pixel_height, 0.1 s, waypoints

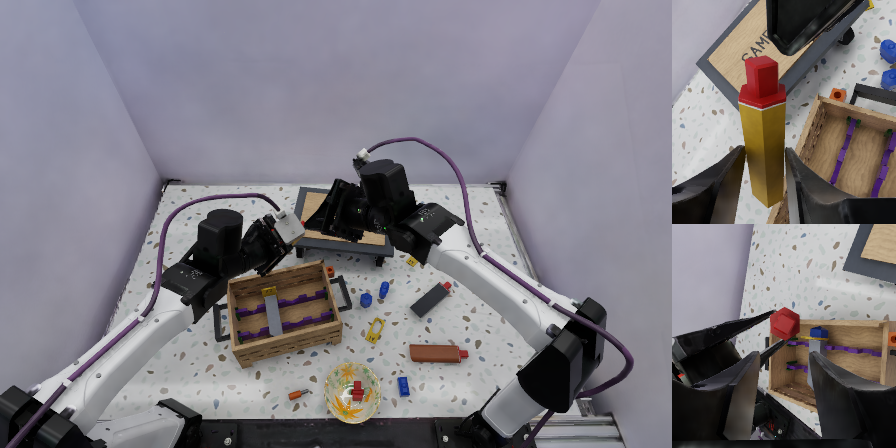R -27 569 451, -67 49 56, 69 69 23, 41. L -105 632 446, 58 43 69, 59 37 -72, 30. Camera 871, 2 78 62, 100 -2 0

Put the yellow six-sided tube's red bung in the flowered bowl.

R317225303499499501501 L281244239500500500470
